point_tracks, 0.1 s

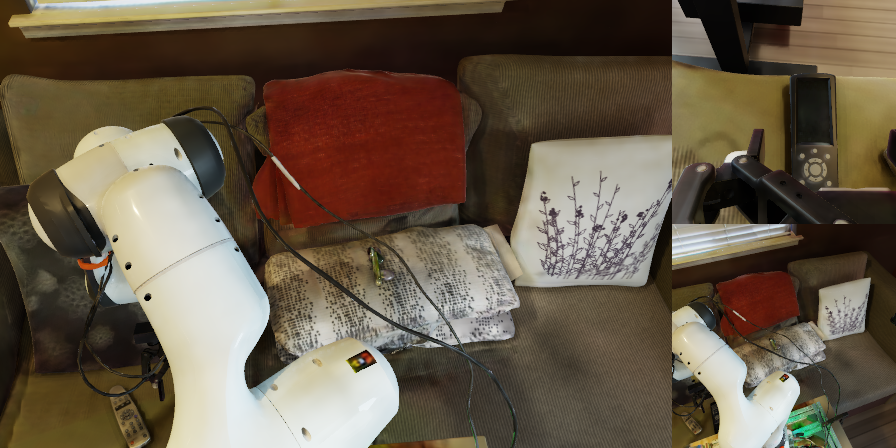R -296 342 1145, 12 99 10, -99 13 -10, 87. Camera 1260, 0 -64 -77
0: (177.7, 337.9, 1.133)
1: (213.8, 392.3, 1.151)
2: (158.8, 400.8, 1.139)

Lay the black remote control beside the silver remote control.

0: (177.8, 337.4, 1.131)
1: (213.9, 391.8, 1.149)
2: (159.0, 400.4, 1.138)
